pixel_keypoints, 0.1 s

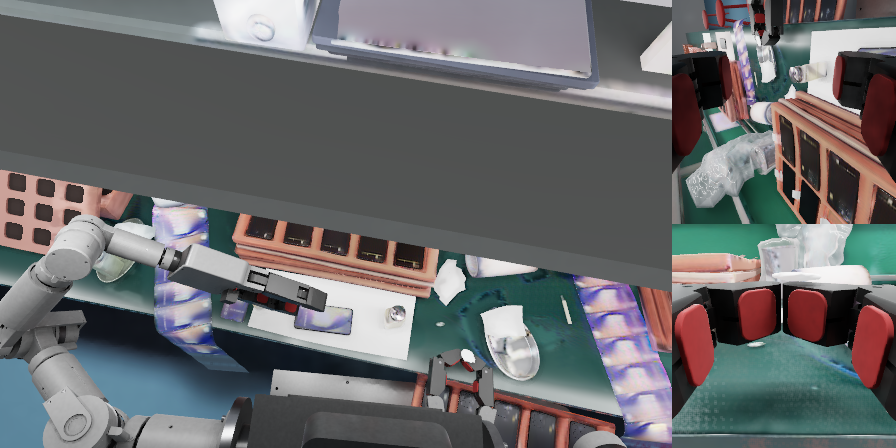R 325 319 1055, 19 -89 42, 98 19 -4, 1. L -67 178 911, 83 37 43, -52 20 83, 106. Camera 1171, 2 -41 -91

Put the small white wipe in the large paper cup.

R622758501622683501628685501 L421595500459621497482618503
